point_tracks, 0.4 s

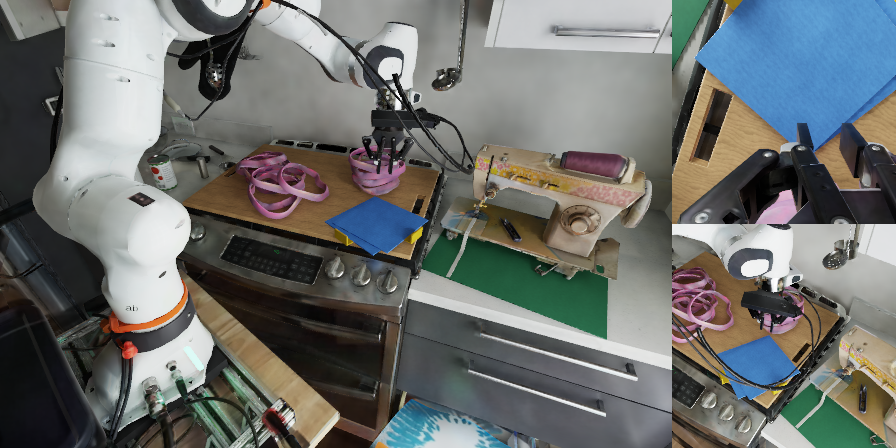R 134 -152 953, -3 84 54, -100 -2 -2, 28. Camera 646, -2 -81 -59
0: (389.1, 125.7, 0.887)
1: (393.2, 169.0, 0.953)
2: (375.7, 168.7, 0.952)

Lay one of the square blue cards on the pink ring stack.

0: (405.2, 140.9, 0.843)
1: (409.0, 186.0, 0.905)
2: (391.0, 183.0, 0.918)
